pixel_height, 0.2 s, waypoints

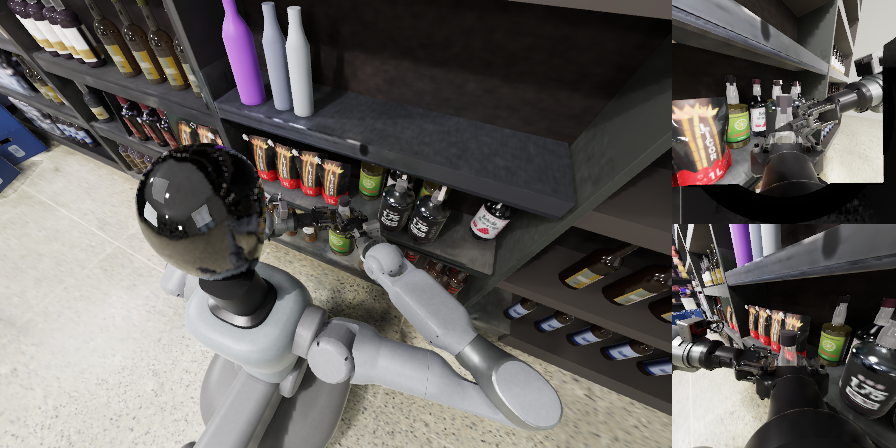R 27 689 572, -34 34 88, 93 1 35, 41. L 34 716 563, 94 19 27, 28 -3 -96, 40. Camera 1367, 0 80 59, 100 0 0

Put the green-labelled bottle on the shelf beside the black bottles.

R349200735504503501459 L351206708504502497460
